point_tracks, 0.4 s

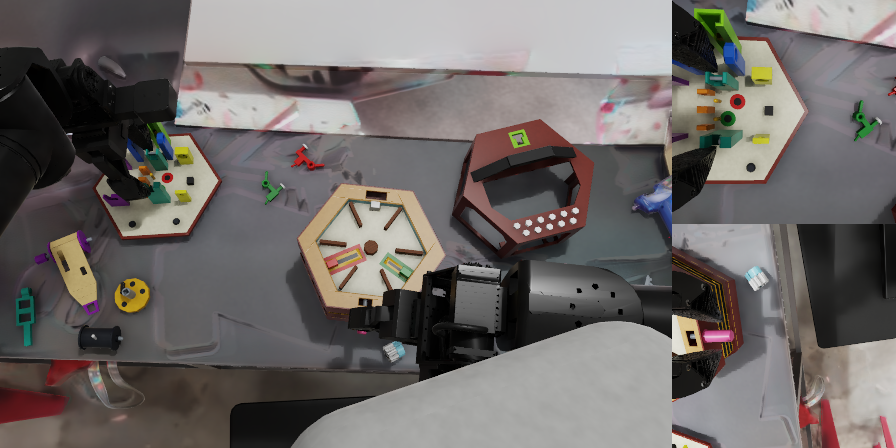R 45 139 782, -35 21 91, -93 -21 -31, 28. L -303 -85 918, 17 32 93, 7 94 -34, 73. Camera 914, 0 -31 -95
0: (410.2, 319.9, 0.673)
1: (384.6, 327.7, 0.789)
2: (353.1, 322.2, 0.775)
10: (108.2, 137.0, 0.806)
11: (147.3, 198.0, 0.902)
12: (150.0, 145.8, 0.934)

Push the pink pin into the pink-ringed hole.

0: (406.5, 320.7, 0.680)
1: (382.1, 328.3, 0.797)
2: (349.9, 322.9, 0.782)
10: (108.1, 136.9, 0.806)
11: (147.9, 186.0, 0.909)
12: (149.3, 157.3, 0.927)
